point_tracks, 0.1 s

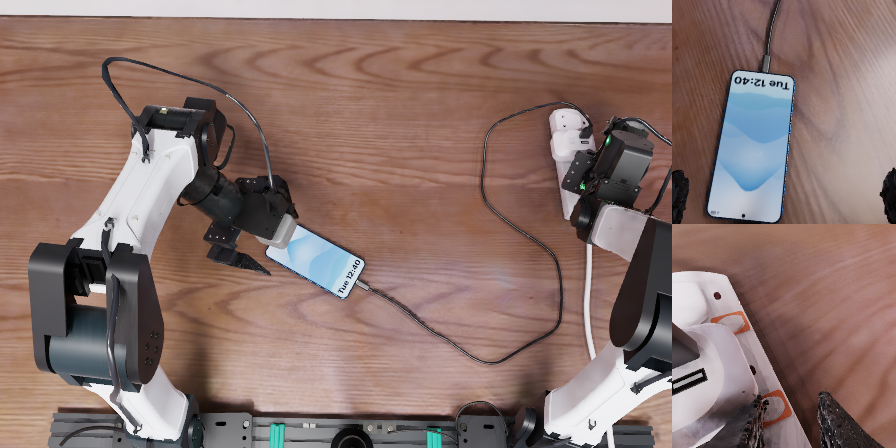R 447 -104 950, 37 -41 83, 90 37 -22, 23. L -85 26 810, 58 51 63, -42 86 -31, 91. Camera 910, 0 -33 -95
0: (602.0, 188.0, 0.850)
1: (587.4, 158.3, 0.955)
2: (613.1, 167.2, 0.946)
10: (217.3, 196.5, 0.735)
11: (259.3, 275.7, 0.793)
12: (293.8, 209.1, 0.827)

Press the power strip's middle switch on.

0: (600.1, 189.5, 0.856)
1: (586.3, 159.7, 0.961)
2: (612.3, 169.1, 0.951)
10: (217.3, 196.5, 0.735)
11: (259.2, 275.9, 0.793)
12: (293.9, 208.9, 0.827)
